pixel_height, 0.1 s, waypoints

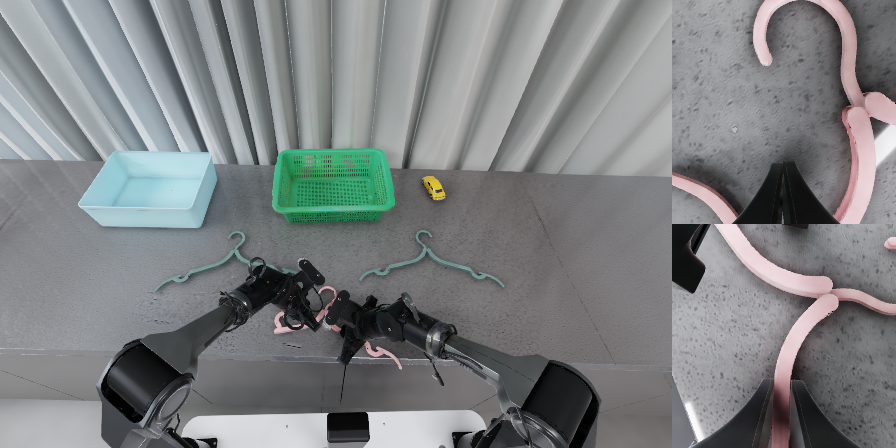R 33 773 291, -40 89 23, 45 -2 89, 9. L -72 772 347, 21 96 19, 69 -1 -72, 0. Camera 788, 1 78 63, 100 -2 0

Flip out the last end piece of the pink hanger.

R344332016500500500491 L287304014497492502500
